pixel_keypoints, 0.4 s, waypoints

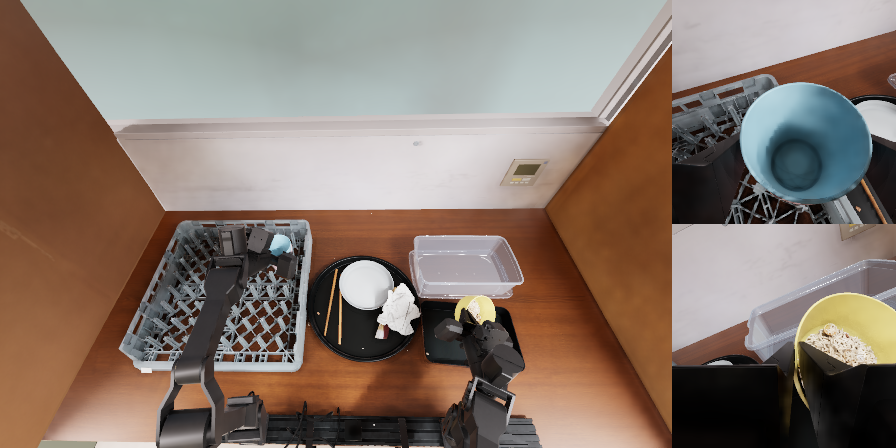R 345 237 759, 8 -62 78, 93 32 16, 2. L -166 74 811, 36 -19 91, 91 30 -29, 73. Camera 899, -3 -64 -77

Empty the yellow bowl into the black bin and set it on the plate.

R642697502626629501629632501 L416558500455545502430531498
